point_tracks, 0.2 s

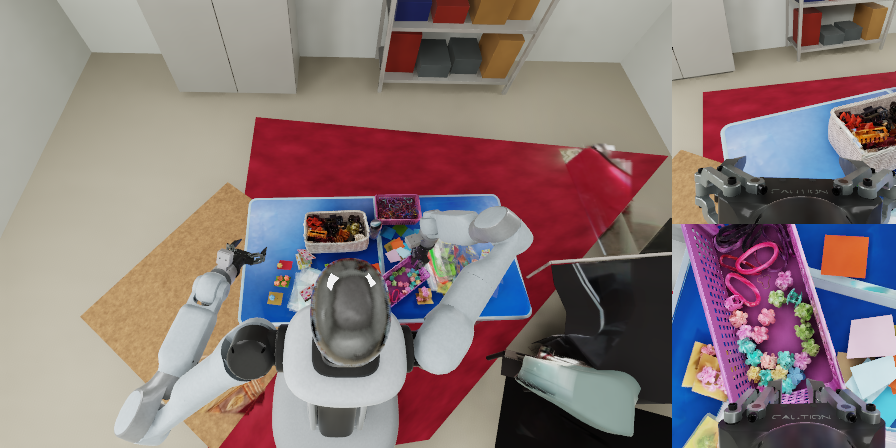R 331 180 1469, -5 61 79, -34 -76 56, 28. L -303 72 1297, 23 -41 88, 95 28 -12, 101. Camera 1432, 2 -46 -89
0: (421.8, 251.3, 1.374)
1: (417.4, 271.6, 1.456)
2: (412.1, 262.2, 1.482)
10: (239.0, 259.4, 1.191)
11: (269.5, 248.0, 1.290)
12: (239.3, 238.6, 1.304)

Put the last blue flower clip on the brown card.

0: (420.9, 251.6, 1.378)
1: (416.4, 271.7, 1.461)
2: (411.2, 262.5, 1.487)
